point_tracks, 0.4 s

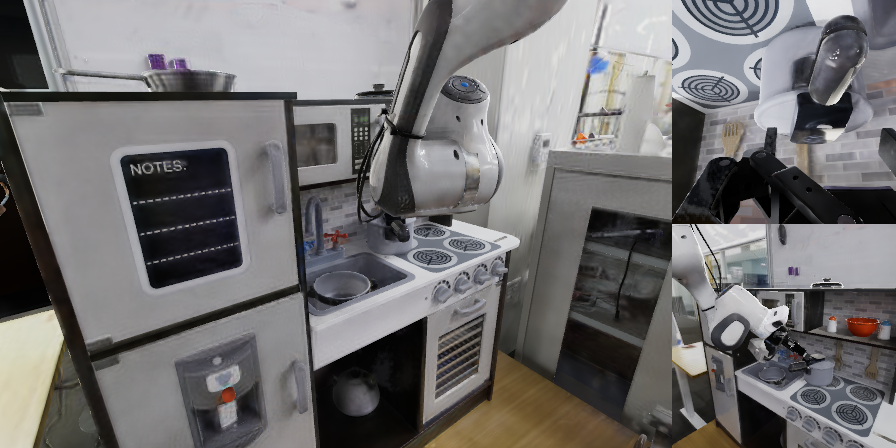R 147 -39 744, -6 41 91, -99 9 -11, 76. Camera 331, -4 -95 -31
0: (415.4, 178.6, 0.635)
1: (420.6, 205.1, 0.750)
2: (379.8, 208.7, 0.739)

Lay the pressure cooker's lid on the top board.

0: (405.7, 188.3, 0.686)
1: (412.6, 212.3, 0.799)
2: (374.4, 215.2, 0.790)
